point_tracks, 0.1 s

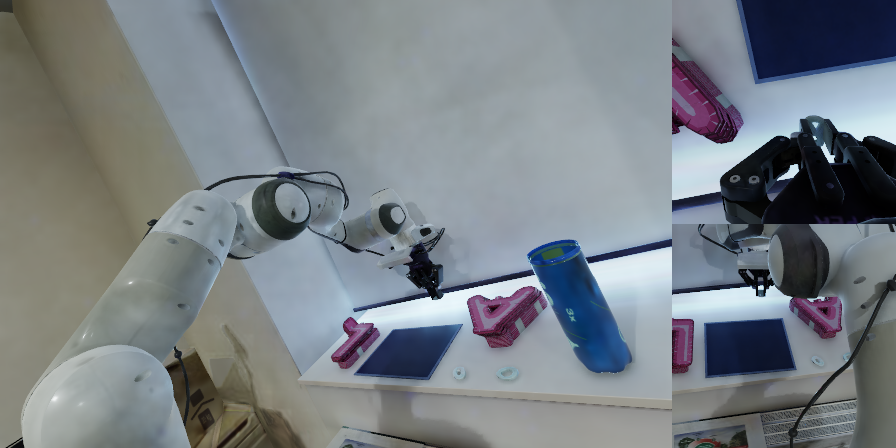R 297 209 929, 47 88 -1, -49 27 83, 19. Camera 421, -45 -89 -2
0: (416.9, 258.8, 0.930)
1: (441.1, 293.9, 0.913)
2: (431.1, 295.0, 0.945)

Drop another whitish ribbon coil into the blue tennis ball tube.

0: (419.6, 253.9, 0.903)
1: (442.0, 290.3, 0.893)
2: (436.6, 291.0, 0.910)
